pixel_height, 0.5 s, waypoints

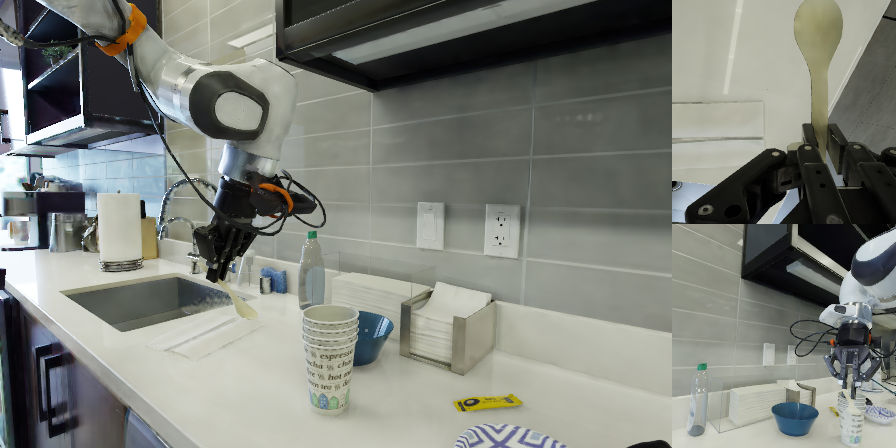R -201 141 638, -32 94 13, -43 -2 -90, 11. Camera 341, 0 9 100, 100 -1 0

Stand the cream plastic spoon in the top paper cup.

R285236268523498545489
